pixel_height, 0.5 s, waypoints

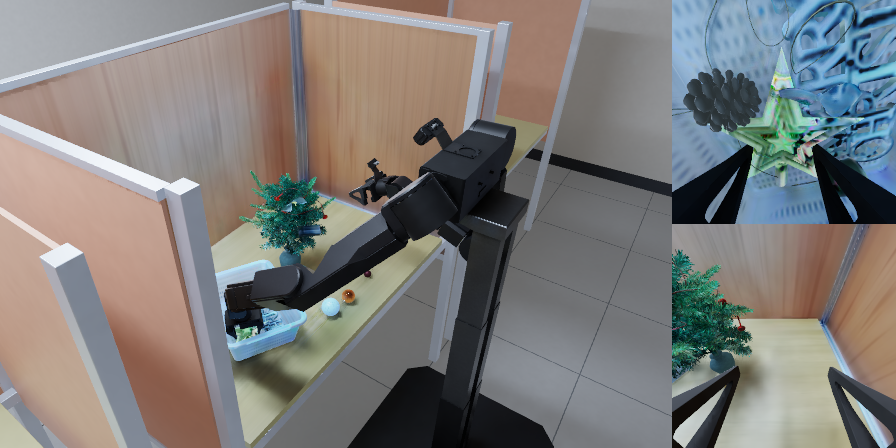R 86 911 1558, -75 36 56, 59 -3 81, 99. L -279 1179 1116, 5 100 7, 97 -7 25, 67. Camera 1197, 0 56 83, 100 0 0

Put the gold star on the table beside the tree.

R360188286500500500499 L246326038504500502481
